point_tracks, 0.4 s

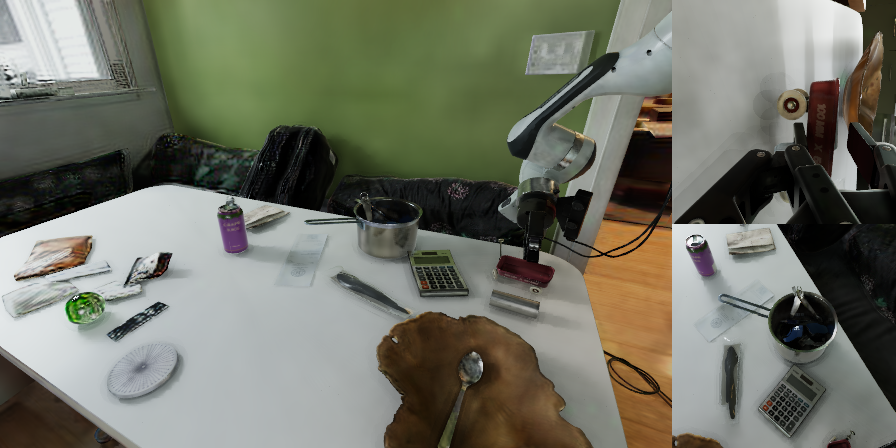R 414 82 696, -38 75 -54, -30 -65 -70, 37. Camera 441, -4 -90 -43
0: (534.5, 220.2, 0.760)
1: (530.0, 270.1, 0.716)
2: (533.3, 254.8, 0.676)

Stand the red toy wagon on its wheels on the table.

0: (536.0, 221.1, 0.761)
1: (531.8, 271.1, 0.717)
2: (534.6, 255.9, 0.677)
